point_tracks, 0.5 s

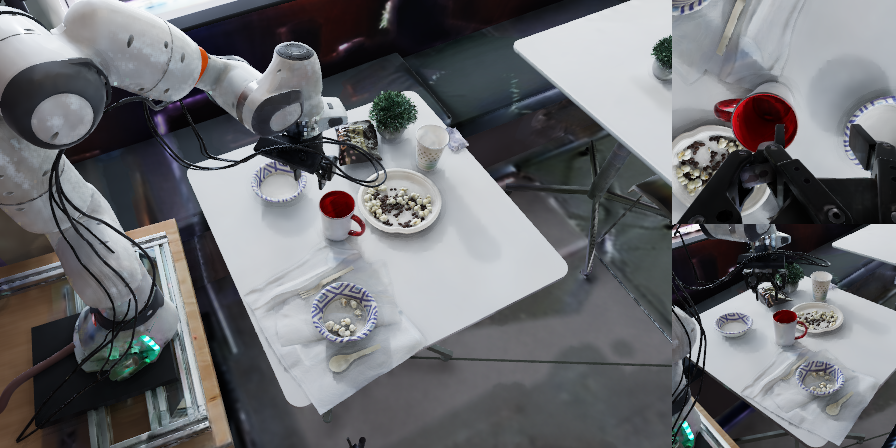R -60 -101 1196, 4 60 80, -89 -34 30, 60. Camera 1115, 0 -58 -82
0: (305.4, 142.4, 1.100)
1: (325.3, 185.8, 1.184)
2: (295.1, 175.0, 1.208)

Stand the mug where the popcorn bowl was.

0: (306.5, 142.8, 1.100)
1: (326.7, 185.8, 1.184)
2: (296.5, 175.0, 1.209)
